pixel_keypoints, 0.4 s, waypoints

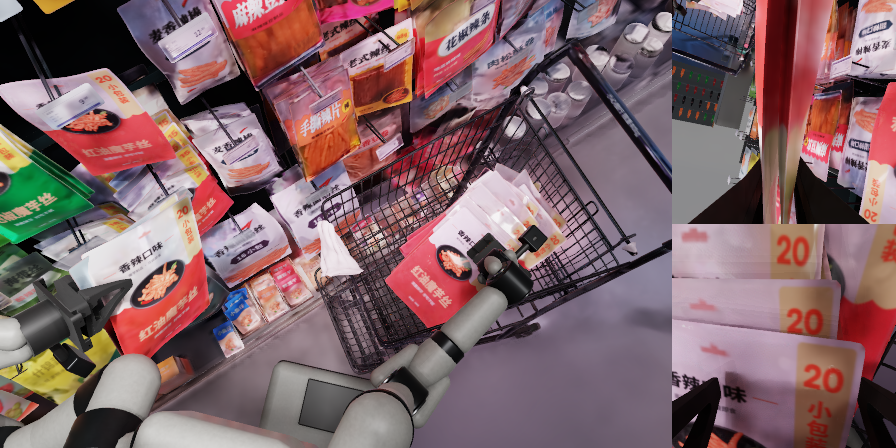R 363 79 1129, 20 -13 97, 70 71 -5, 84. L -305 83 703, 63 -43 65, -77 -41 48, 16. Camera 1954, -11 -35 -93

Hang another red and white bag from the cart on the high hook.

R674576500644532492669568508 L198660498279580495292595499
